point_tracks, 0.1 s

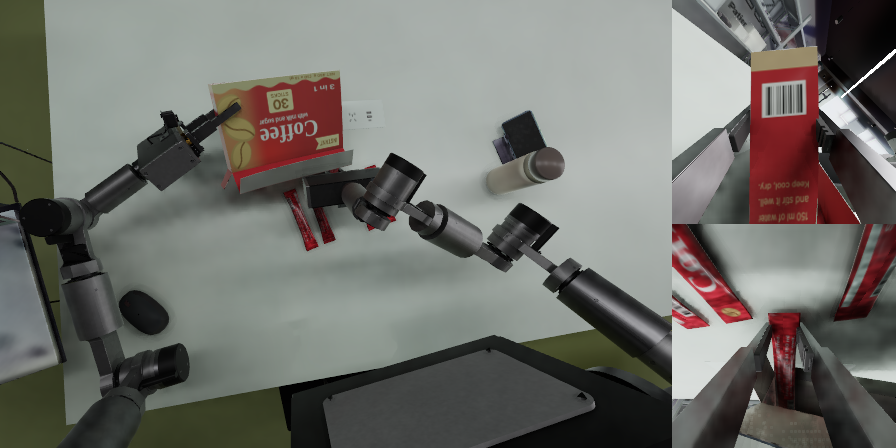R -5 -120 727, -19 -35 92, -98 15 -14, 23. L -190 -208 558, 76 -64 14, 50 43 -75, 45. Base. Camera 723, 13 -9 -99
0: (344.8, 184.9, 0.617)
1: (342.9, 171.4, 0.730)
2: (324.7, 173.6, 0.724)
10: (173.5, 147.8, 0.542)
11: (233.9, 110.1, 0.534)
12: (225.1, 104.6, 0.583)
base: (0.000, 0.000, 0.000)

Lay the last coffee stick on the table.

0: (345.5, 185.4, 0.617)
1: (338.9, 172.9, 0.729)
2: (330.4, 174.0, 0.726)
10: (173.5, 147.9, 0.542)
11: (233.5, 109.9, 0.536)
12: (225.5, 104.9, 0.580)
